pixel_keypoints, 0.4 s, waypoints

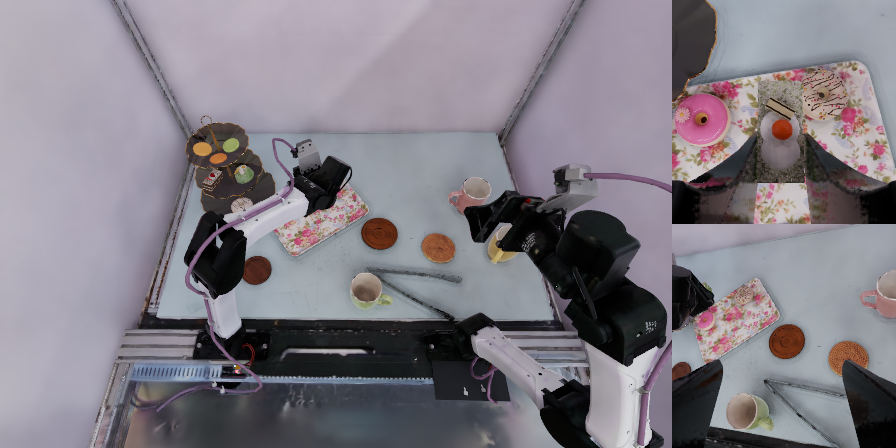R 281 -22 613, -19 -68 71, 95 5 30, 84. L -78 -115 989, -32 -44 84, 91 -37 15, 27. Camera 951, -2 -51 -86

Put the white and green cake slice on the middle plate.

R695557500 L413486418423446418410451426
